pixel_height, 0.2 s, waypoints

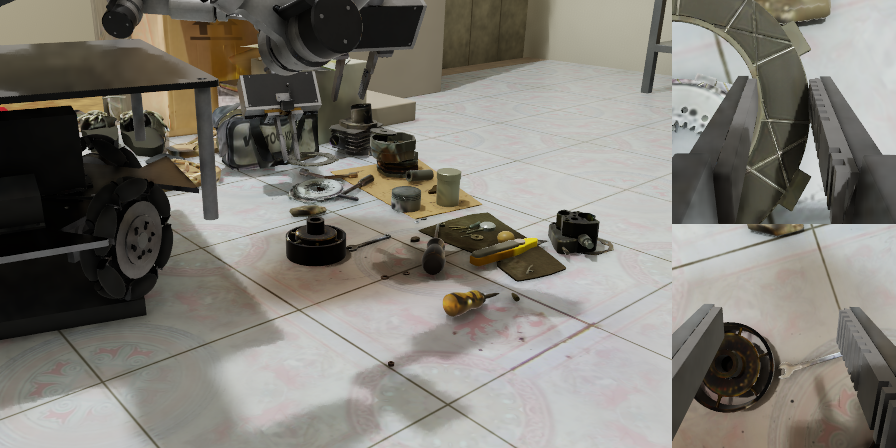R 20 212 1134, -18 87 47, 94 1 35, 40. L -92 387 1383, 20 82 -54, -94 0 -35, 19. Camera 484, 0 36 93, 100 0 0

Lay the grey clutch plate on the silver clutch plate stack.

R349092272 L291155097500499499481
